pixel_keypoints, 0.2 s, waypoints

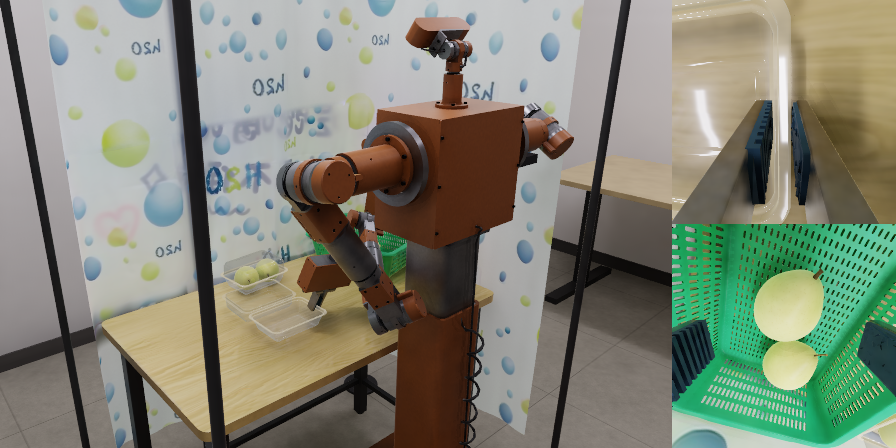R 123 -1 1935, -11 88 47, -27 43 -86, 87. L -59 222 1604, -35 82 45, 75 -5 66, 11. Camera 802, 0 -94 -34

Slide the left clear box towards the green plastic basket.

R542451500540489502533511498 L503564511491613509485615513
